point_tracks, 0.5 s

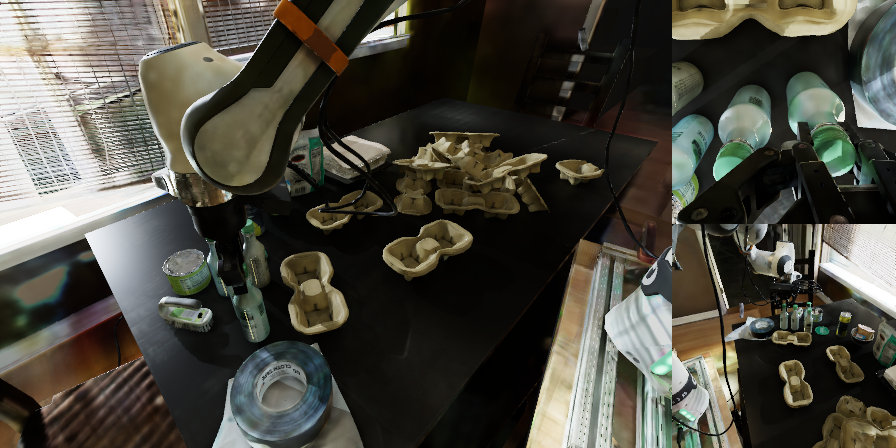R -159 96 550, 6 83 56, 25 53 -81, 25. Camera 540, -4 -81 -58
0: (222.2, 221.5, 0.483)
1: (239.9, 273.0, 0.568)
2: (240.3, 291.2, 0.531)

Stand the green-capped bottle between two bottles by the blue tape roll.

0: (223.7, 229.8, 0.490)
1: (240.3, 282.4, 0.568)
2: (240.7, 290.8, 0.553)
